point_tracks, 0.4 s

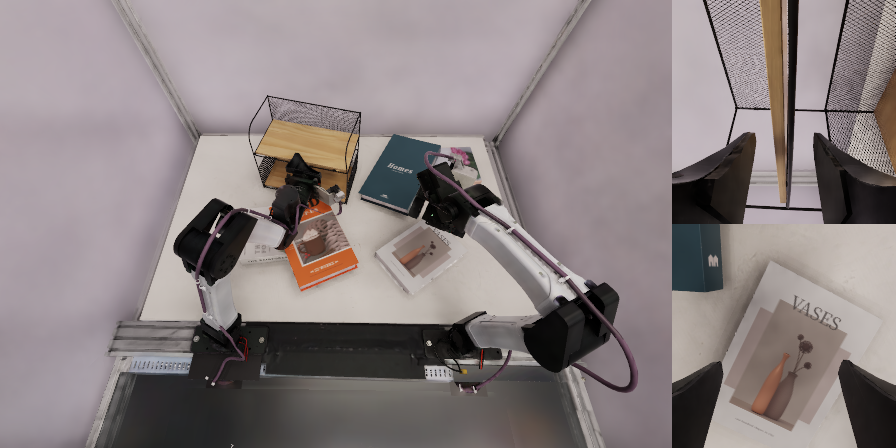R 265 -13 790, 29 -10 95, 89 39 -23, 88. L -107 -182 889, 26 -84 48, 0 50 87, 46. Camera 845, -1 -50 -87
0: (437.7, 223.3, 0.676)
1: (416.9, 211.1, 0.803)
2: (456.2, 227.0, 0.778)
10: (286.3, 194.7, 0.831)
11: (301.1, 170.0, 0.918)
12: (298.8, 155.0, 0.860)

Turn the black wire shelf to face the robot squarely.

0: (437.7, 223.2, 0.676)
1: (416.9, 211.1, 0.803)
2: (456.2, 227.0, 0.778)
10: (288.7, 187.7, 0.845)
11: (302.2, 159.0, 0.911)
12: (301.5, 154.4, 0.894)
